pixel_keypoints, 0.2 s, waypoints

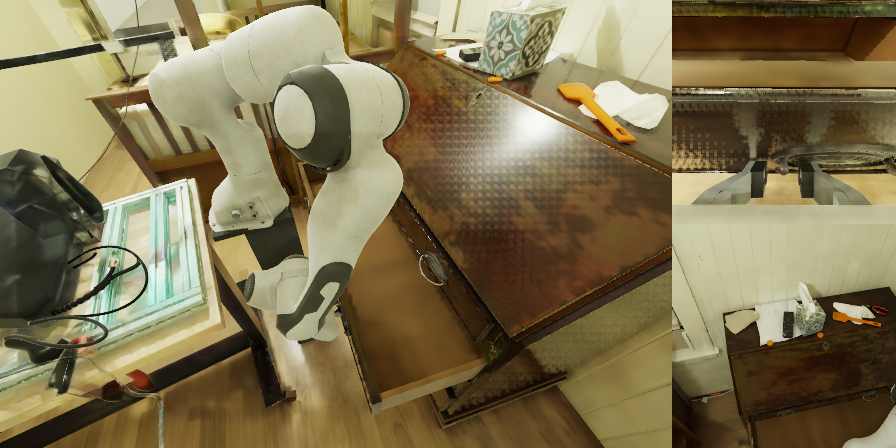R 0 244 798, 71 35 62, 26 68 -68, 26. Camera 528, -9 -69 -72

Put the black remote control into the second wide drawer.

R460609451490604469495630464
